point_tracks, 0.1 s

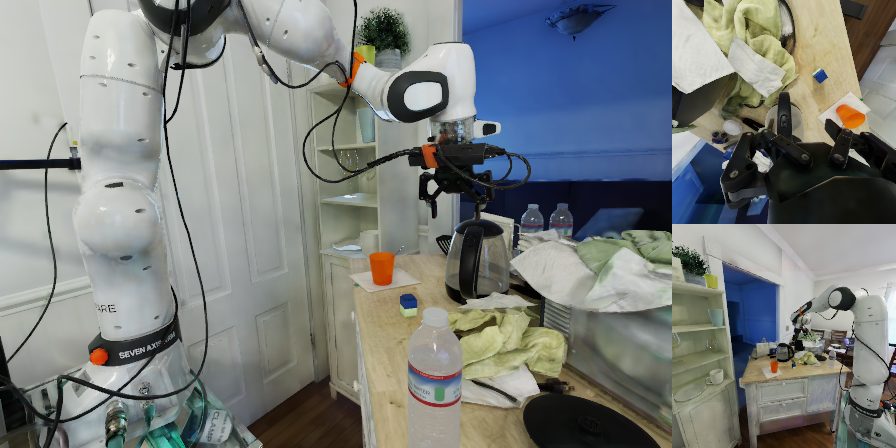R 265 -11 722, 17 92 36, -83 -6 55, 88. Camera 385, -5 -98 -21
0: (453.6, 165.6, 0.679)
1: (482.0, 220.3, 0.692)
2: (431.6, 217.6, 0.752)

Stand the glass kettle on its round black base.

0: (462.2, 163.1, 0.675)
1: (489.8, 218.3, 0.690)
2: (438.5, 215.4, 0.748)
